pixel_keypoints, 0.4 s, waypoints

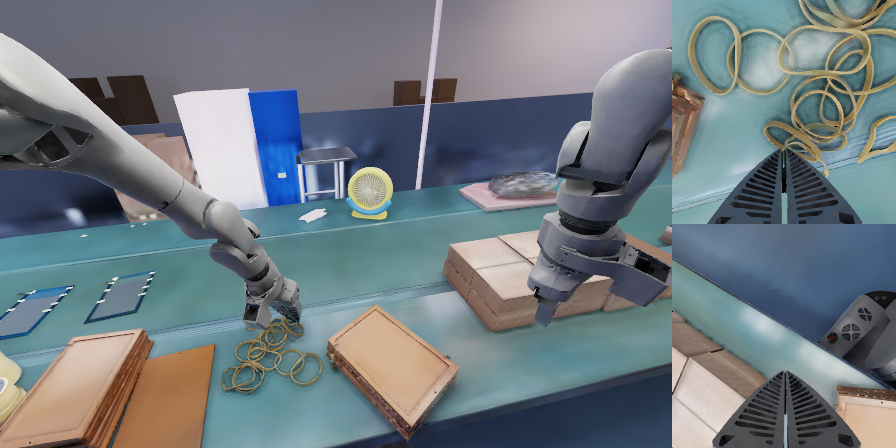R 388 181 508, 22 77 60, -73 54 -42, 0. L -111 261 756, 25 66 71, -94 0 33, 2. Base. Camera 632, -4 -87 -50

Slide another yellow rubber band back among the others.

R723582501707638501703649501 L440610498457641493461642495 B500500500
